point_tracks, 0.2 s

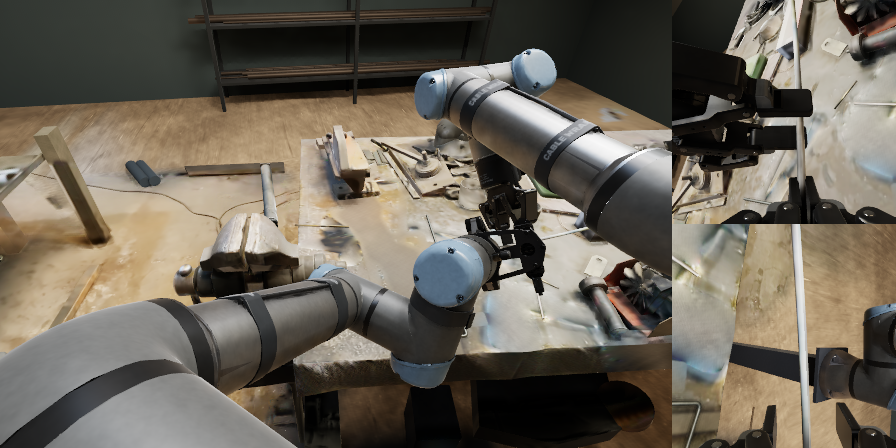R 346 36 708, 21 97 -8, 21 -13 -97, 44. L 290 49 698, 52 -3 85, 21 97 -10, 7. Camera 712, 0 -78 -62
0: (500.8, 182.3, 0.718)
1: (505.6, 243.9, 0.739)
2: (528.6, 241.2, 0.677)
10: (477.1, 256.5, 0.596)
11: (491.5, 256.8, 0.697)
12: (487.9, 242.9, 0.699)

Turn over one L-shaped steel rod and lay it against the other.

0: (500.6, 182.4, 0.719)
1: (505.4, 244.1, 0.740)
2: (528.7, 241.1, 0.676)
10: (476.9, 257.3, 0.597)
11: (490.8, 255.3, 0.699)
12: (488.2, 244.9, 0.700)
